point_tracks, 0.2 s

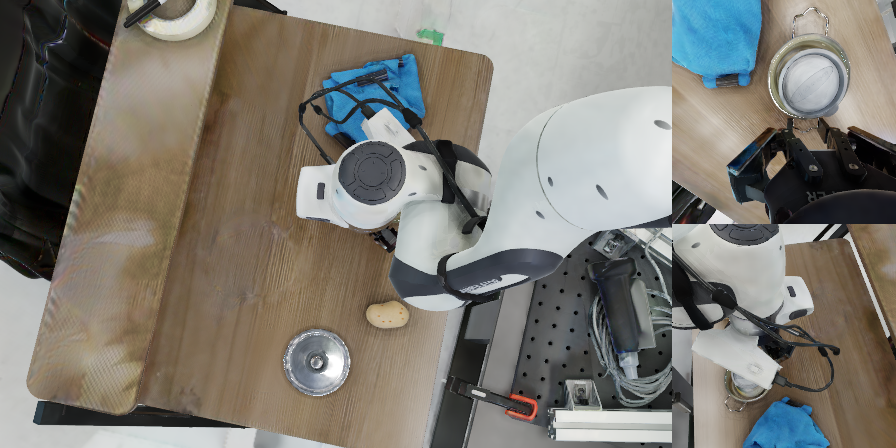R 38 -9 1159, 0 12 99, 67 73 -9, 37. Camera 1175, 0 -13 -99
0: (364.7, 206.1, 1.040)
1: (348.9, 203.9, 1.162)
2: (375.1, 232.1, 1.156)

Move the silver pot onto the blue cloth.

0: (363.5, 205.5, 1.038)
1: (356.3, 212.7, 1.158)
2: (365.4, 222.6, 1.156)
